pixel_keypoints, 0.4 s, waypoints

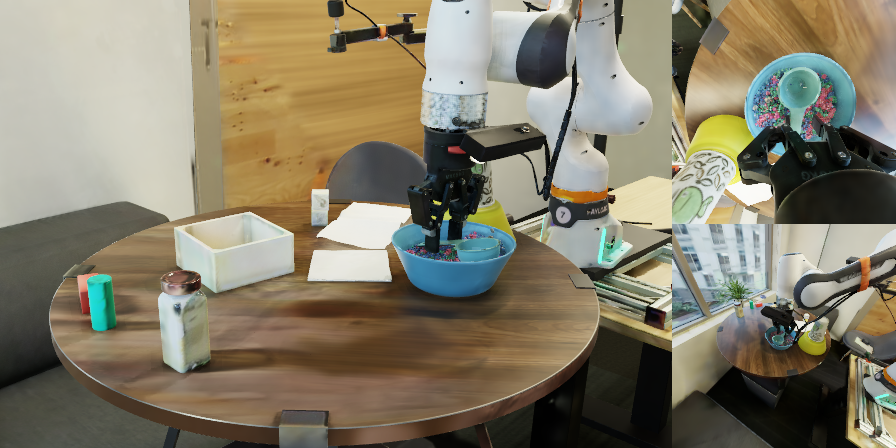R 156 25 1066, -2 95 32, -75 20 -63, 45. Camera 431, 0 -95 -32

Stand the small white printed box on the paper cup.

R582325526593438531564454517
